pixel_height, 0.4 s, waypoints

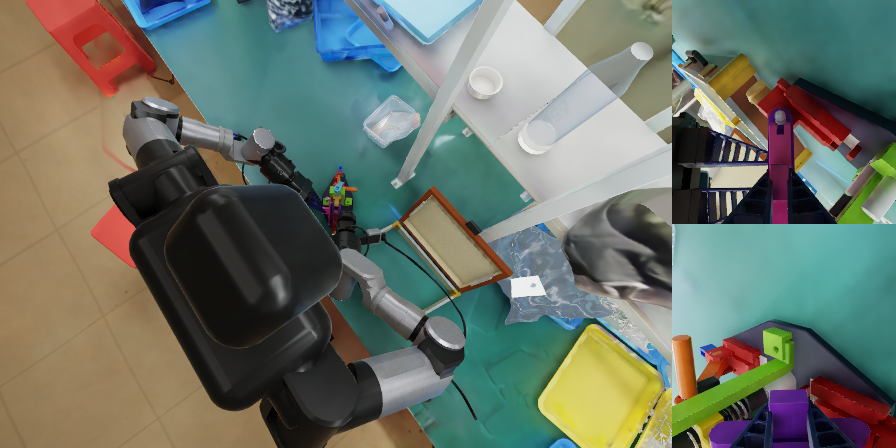R 25 978 256, 9 70 71, -5 71 -70, 22. L -44 976 273, 66 49 -57, 9 70 71, 11. Camera 1044, 0 97 23, 100 0 0

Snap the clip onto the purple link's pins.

R345216066500500500478 L326211069500500500489
